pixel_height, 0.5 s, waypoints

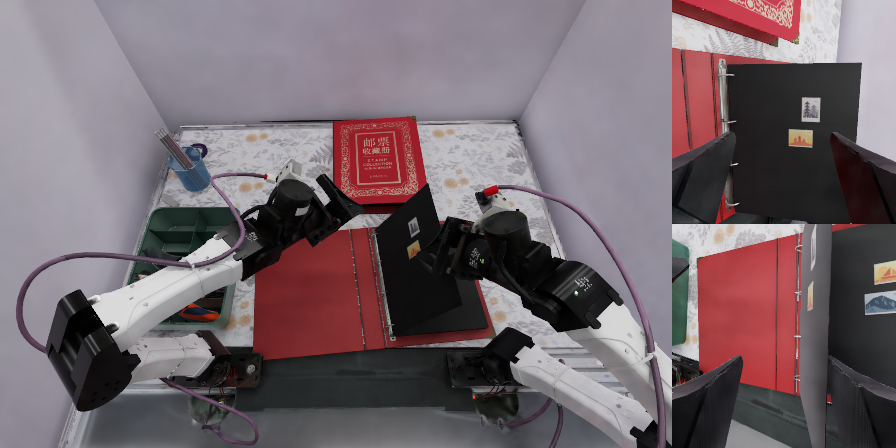R 179 627 302, -41 61 68, 87 48 9, 65. L 4 632 398, 53 49 69, 63 -77 7, 80. Camera 852, -2 86 52, 100 2 0

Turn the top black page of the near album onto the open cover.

R436256225500500500499 L345217221500501499501
